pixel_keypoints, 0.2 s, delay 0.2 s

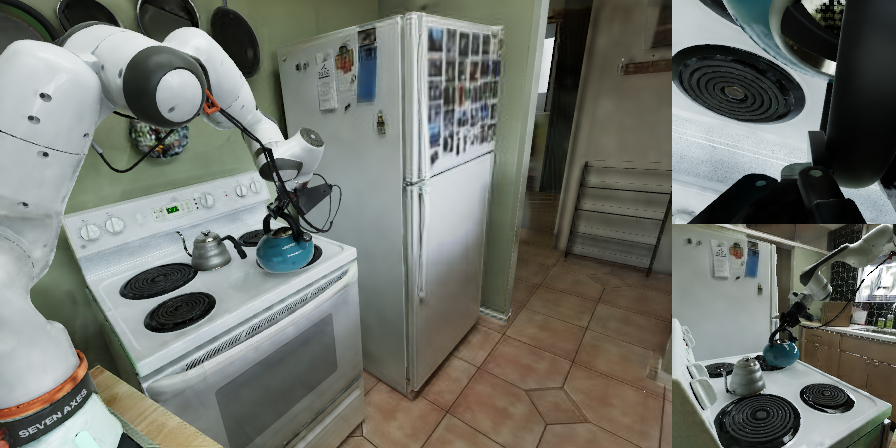R -191 -36 1090, -38 53 75, -55 53 -65, 28. Camera 837, -8 -93 -36

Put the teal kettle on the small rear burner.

R445425511439457503435461521
